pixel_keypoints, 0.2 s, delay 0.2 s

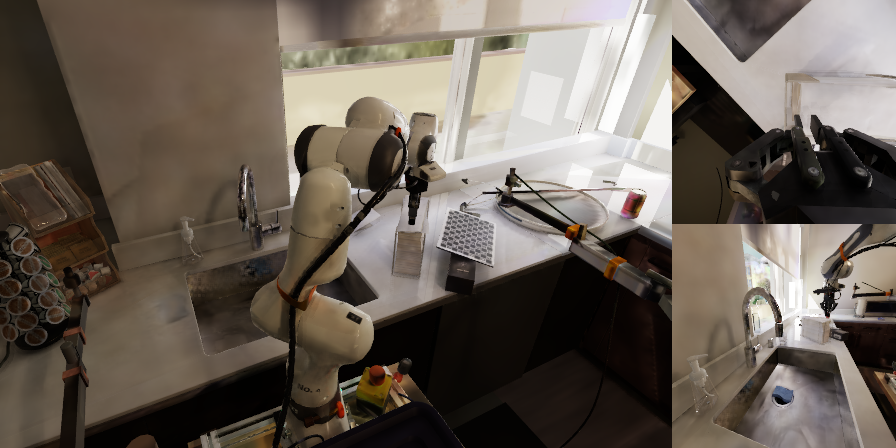R 246 -14 1316, -2 86 51, 24 -50 83, 17. Camera 904, 0 -85 -53

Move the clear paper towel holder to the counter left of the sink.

R579453492575508490576496496
